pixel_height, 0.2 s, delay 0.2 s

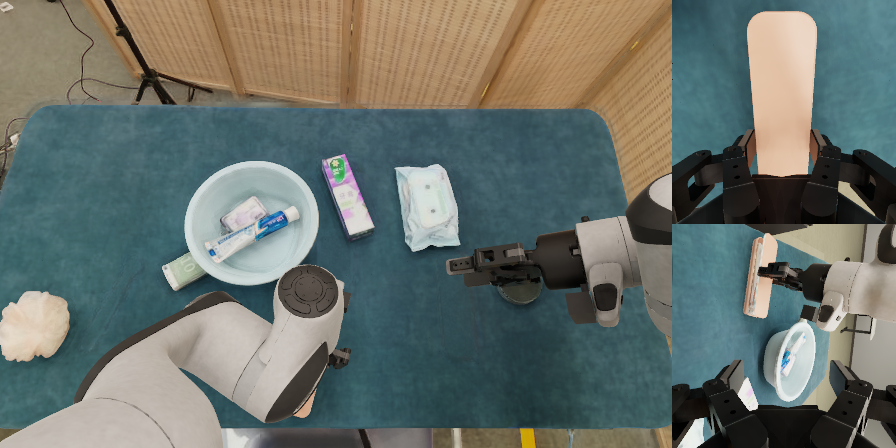R 193 610 161, -84 54 0, -54 -84 0, 76. L -39 801 56, -4 99 -15, 97 0 -26, 48. Camera 862, 1 93 36, 100 -1 0

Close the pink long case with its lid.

R463274252500500500499 L308357062500500500460
